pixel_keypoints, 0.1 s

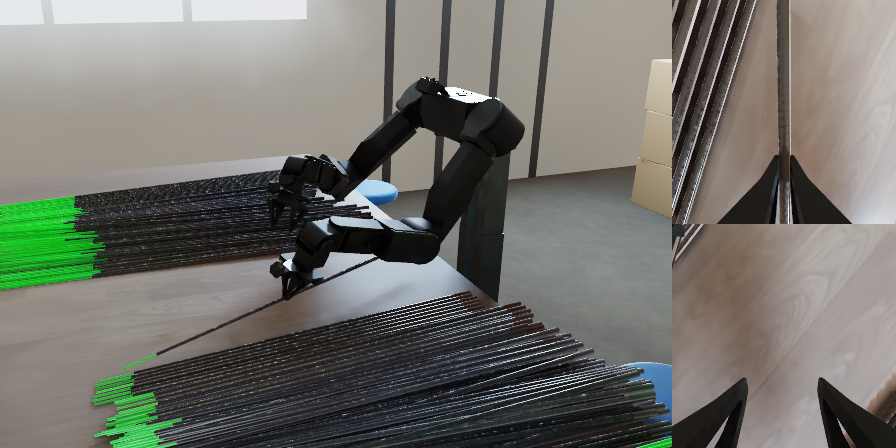R -148 5 1842, -26 96 -11, -86 -18 48, 55. L -118 173 1626, -43 83 37, -68 -56 47, 8. Camera 805, 0 -94 -34

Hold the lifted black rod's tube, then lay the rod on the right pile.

R461446490465512488439506489 L476541509448591507454600511
